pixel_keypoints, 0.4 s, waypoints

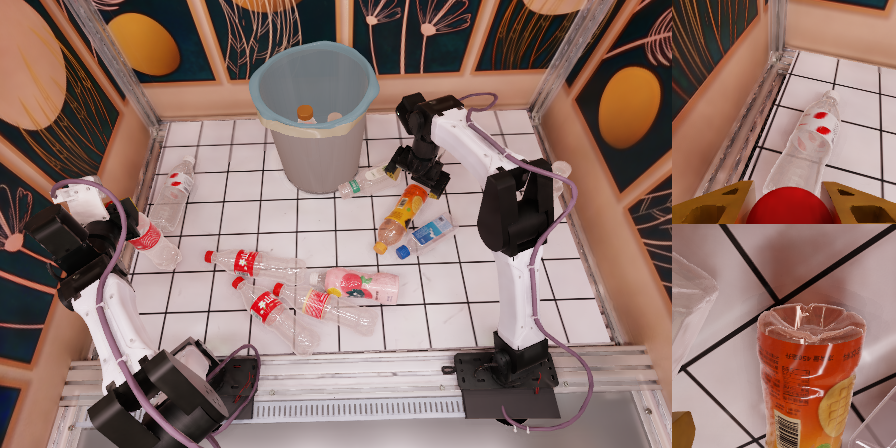R 189 -96 921, 1 45 89, 85 47 -24, 87. L -435 -36 744, -23 -57 79, 96 -29 7, 27. Camera 855, -2 -49 -87

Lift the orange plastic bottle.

R588400494561435493597462490 L262527488285464483266471482
